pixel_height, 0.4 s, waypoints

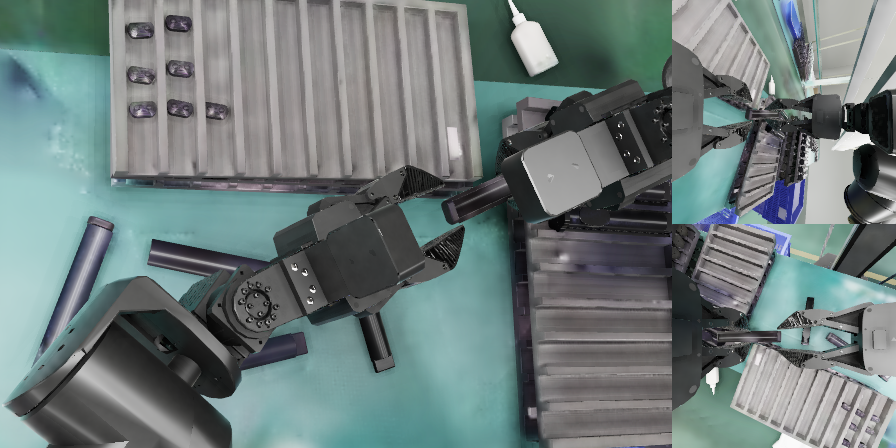R 408 643 178, 0 100 1, -44 -1 90, 20. L 341 646 150, 85 30 42, 44 1 -90, 35. Camera 748, 34 92 19, 94 -35 0

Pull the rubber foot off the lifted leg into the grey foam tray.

R512183106500501500480 L445213100499501501478
